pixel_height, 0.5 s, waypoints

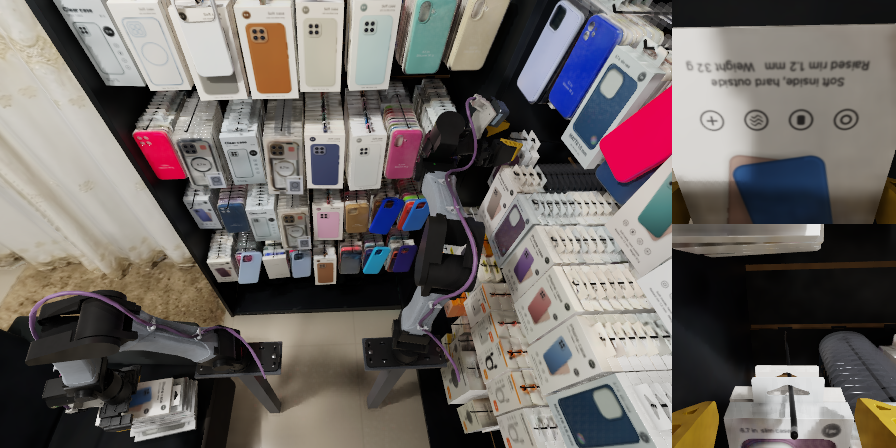R 406 470 613, 99 -11 9, 9 2 -100, 66. L -521 996 156, -8 100 -6, -18 4 98, 87. Camera 1192, 2 80 60, 100 -2 0

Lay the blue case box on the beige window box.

R510136721500500500501 L132401195500500500496
